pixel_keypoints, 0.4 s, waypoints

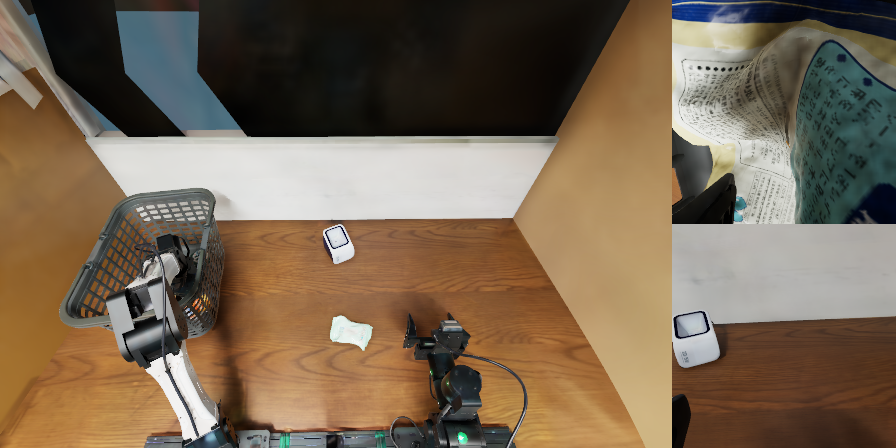R 238 242 698, -1 -70 71, 100 0 2, 98. L -526 220 884, -46 54 71, 89 27 37, 44. Camera 871, 1 -67 -74

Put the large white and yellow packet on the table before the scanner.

R606716500569641500617641500 L342580504349605501332601509
